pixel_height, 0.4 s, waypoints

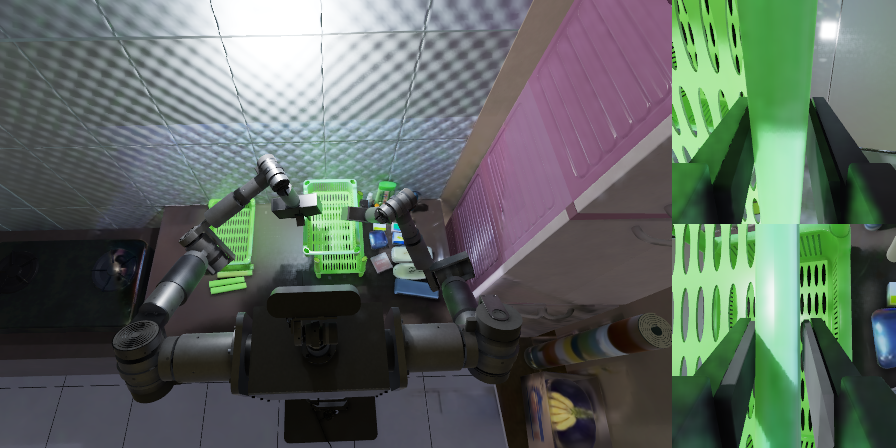R 72 1171 642, -23 86 45, 97 25 2, 16. L -111 1178 638, 17 97 15, -98 18 -3, 16. Camera 1419, 0 89 46, 100 0 0

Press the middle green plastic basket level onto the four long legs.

R360217246501500501484 L309218239500501500484
